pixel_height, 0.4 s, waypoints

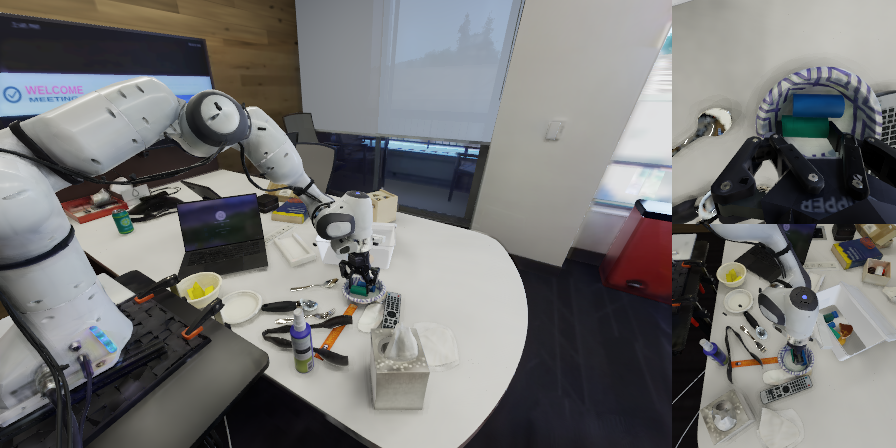R 70 622 724, 4 100 -2, 89 -4 -45, 59. Camera 654, -1 46 89, 100 2 0

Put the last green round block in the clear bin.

R359265116500500500461
